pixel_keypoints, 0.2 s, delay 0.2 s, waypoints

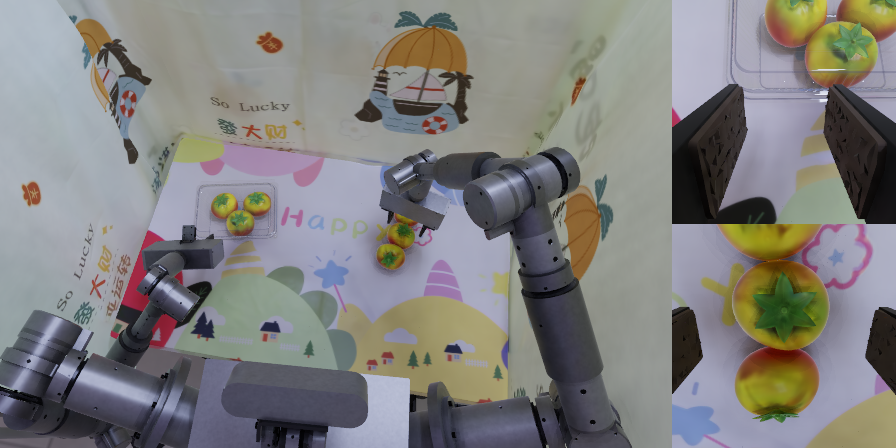R 178 0 1178, -1 41 91, 91 39 -17, 78. L -322 40 1122, 4 -21 98, 100 -3 -4, 36. Camera 1180, 1 -41 -91

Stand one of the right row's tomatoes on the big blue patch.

R573481531550500528583520529 L350545500378524500357525500
